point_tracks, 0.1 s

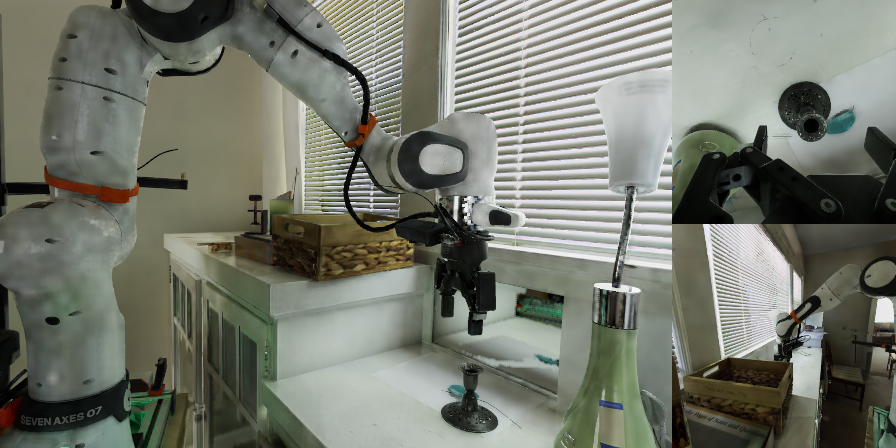R 208 171 650, -2 100 7, -20 -7 98, 88. Camera 380, 2 -100 -7
0: (463.4, 255.0, 0.642)
1: (478.0, 337.4, 0.598)
2: (444.9, 316.0, 0.703)

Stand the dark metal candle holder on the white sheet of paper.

done
